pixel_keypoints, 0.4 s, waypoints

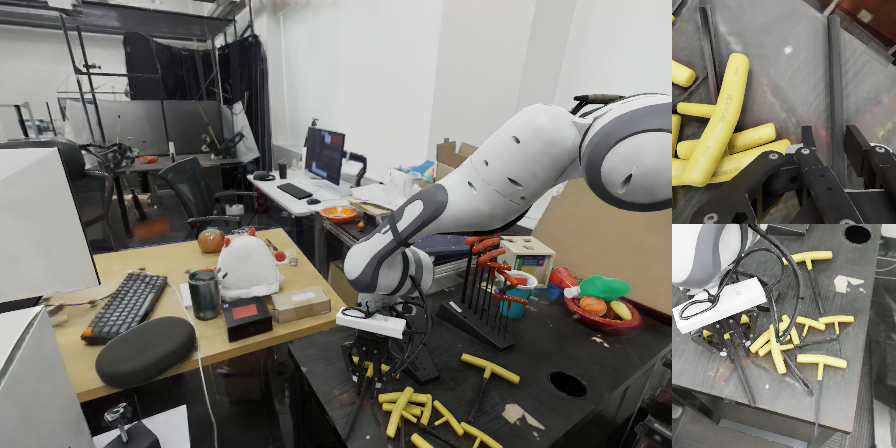R 65 362 710, -14 99 -9, -92 -10 37, 29. Camera 618, 1 -93 -36

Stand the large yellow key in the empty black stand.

R535668533532757500514749495
